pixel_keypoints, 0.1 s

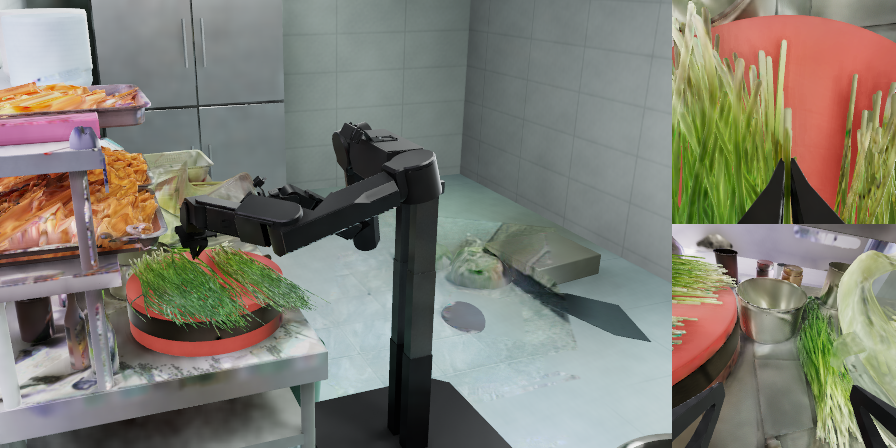R -301 -26 2190, -91 37 -16, -33 -46 83, 99. L -398 88 1944, -16 79 59, 87 -17 47, 4. Base. Camera 909, 0 -94 -34

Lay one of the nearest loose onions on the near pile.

R441467500 L362495499362544498357546500 B500500500
